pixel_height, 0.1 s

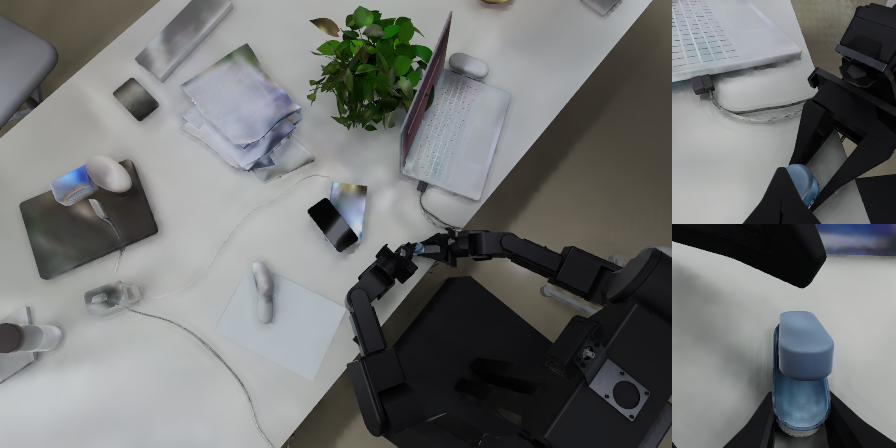R 242 1232 243, -88 47 3, 3 -1 100, 27. L 207 1163 239, 67 38 64, 69 0 -72, 0. Camera 1244, 0 97 25, 100 0 0

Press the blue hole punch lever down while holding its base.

R419250015500500501484 L415247080500500499500
